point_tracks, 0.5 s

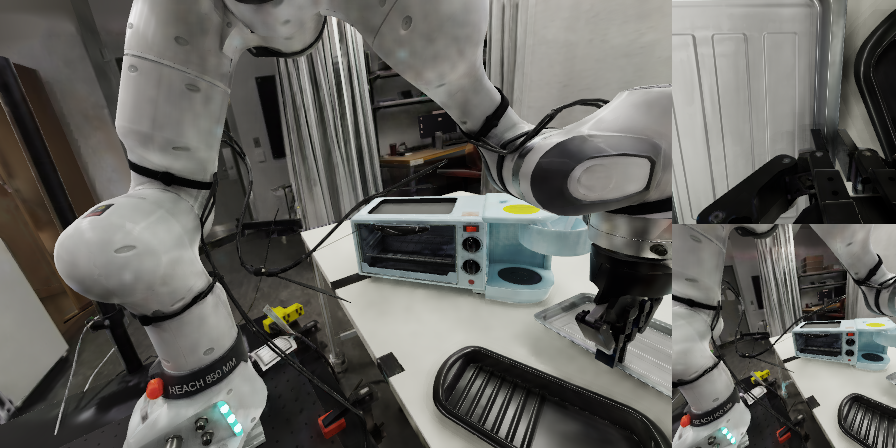R 390 184 388, 14 94 30, -93 23 -27, 14. Camera 426, -16 -93 -32
0: (626.2, 279.2, 0.351)
1: (619.0, 349.6, 0.392)
2: (603.0, 358.3, 0.383)

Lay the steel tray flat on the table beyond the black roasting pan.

0: (626.7, 289.2, 0.370)
1: (616.8, 355.9, 0.410)
2: (607.6, 360.9, 0.405)
